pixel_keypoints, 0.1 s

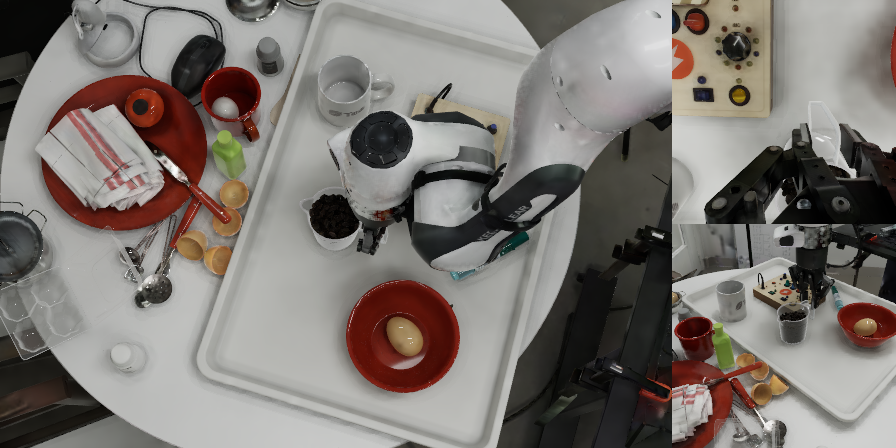R 58 3 1391, 2 29 96, -28 92 -27, 27. Camera 1427, 0 -27 -96

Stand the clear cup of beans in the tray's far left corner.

R538464503537492501533511506
